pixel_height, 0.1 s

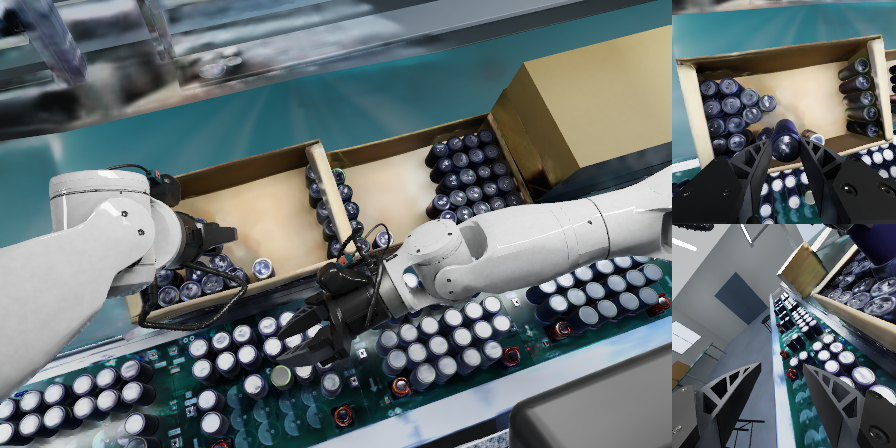R -70 628 124, -87 31 -38, -10 64 76, 51. L -198 575 264, 1 92 39, 99 -6 12, 35. Camera 834, 0 89 46, 100 0 0

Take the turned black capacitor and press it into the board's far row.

R290343211484507504501 L208248264508517500465
